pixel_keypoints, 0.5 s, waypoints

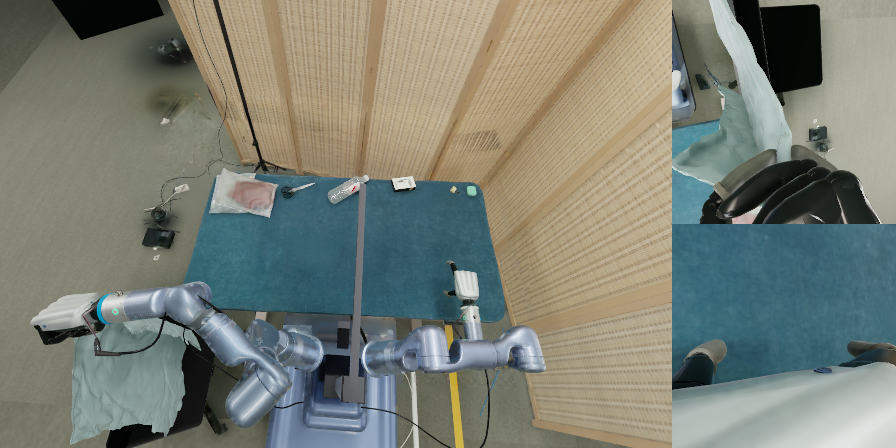R 432 210 1200, -36 -4 93, 10 -99 0, 100, tips -5 72 141, -10 160 142, -27 84 109, -35 83 78, -49 87 64. L -552 234 671, -34 43 84, -93 -28 -23, 8, tips 18 92 110, 45 108 138, 49 71 98, 49 79 70, 60 81 55. Camera 1343, 1 -45 -89

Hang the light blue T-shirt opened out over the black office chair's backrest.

L225647504241663500252665498t500500501i500500500
